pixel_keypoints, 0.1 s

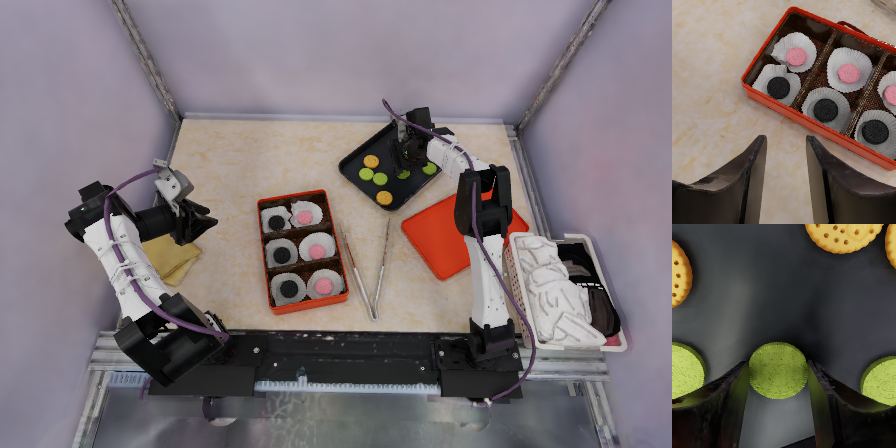R 208 -172 1135, -17 0 98, 95 -28 17, 43. L -274 -19 780, 69 -34 64, 65 67 -35, 29. Camera 932, 1 -48 -88

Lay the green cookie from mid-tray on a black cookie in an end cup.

R584395458560411463576404462 L317517500380501499366475502
